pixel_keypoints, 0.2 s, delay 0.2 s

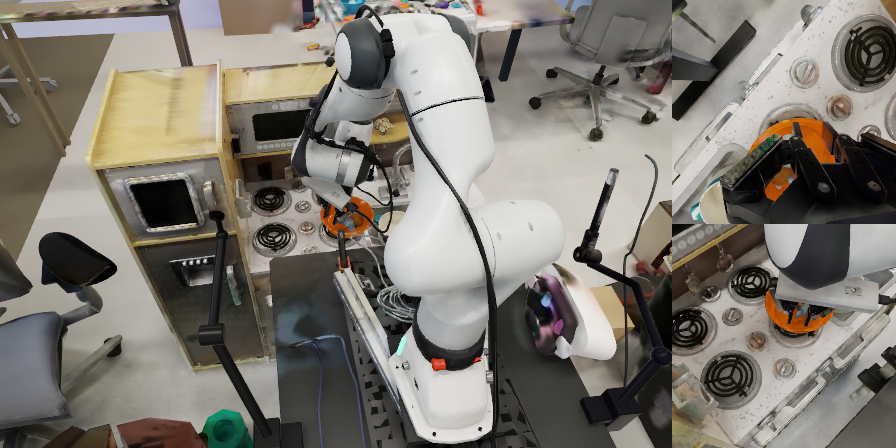R -14 -19 1368, -19 67 71, -78 -55 30, 31. Camera 1169, 0 -67 -74

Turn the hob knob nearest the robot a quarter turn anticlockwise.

R478461487479515483472501489
